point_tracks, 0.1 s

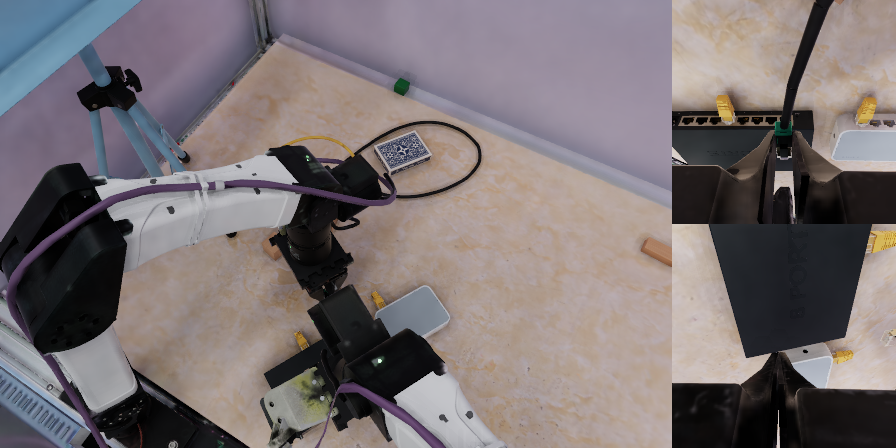R 37 202 677, -20 33 92, -46 -86 21, 0. L -18 103 730, -1 49 87, 87 -43 25, 12. Camera 762, 0 -48 -88
0: (388.4, 363.1, 0.567)
1: (365.8, 376.0, 0.675)
2: (359.1, 362.7, 0.679)
10: (322.5, 258.2, 0.626)
11: (332.9, 287.9, 0.734)
12: (314.4, 297.8, 0.726)

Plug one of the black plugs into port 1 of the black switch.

0: (386.8, 364.9, 0.568)
1: (370.3, 381.4, 0.675)
2: (363.0, 368.3, 0.680)
10: (323.8, 259.9, 0.630)
11: (330.5, 290.6, 0.737)
12: (319.0, 296.9, 0.732)
